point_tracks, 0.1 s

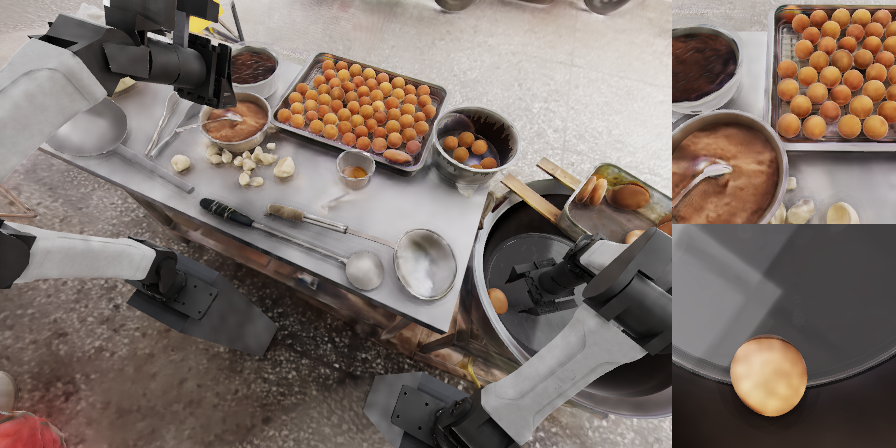R 469 189 804, 5 46 89, 20 87 -46, 74. L -219 -239 594, 29 -31 90, 92 36 -18, 42. Camera 946, 0 -45 -89
0: (540.4, 283.1, 0.697)
1: (507.3, 279.2, 0.825)
2: (524.1, 314.3, 0.782)
10: (175.0, 96.1, 0.485)
11: (236.5, 104.9, 0.588)
12: (209.2, 95.7, 0.599)

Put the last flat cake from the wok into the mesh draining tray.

0: (538.1, 281.6, 0.712)
1: (506.4, 276.7, 0.840)
2: (522.0, 311.2, 0.799)
10: (175.0, 96.2, 0.485)
11: (236.4, 104.9, 0.588)
12: (209.2, 95.7, 0.599)
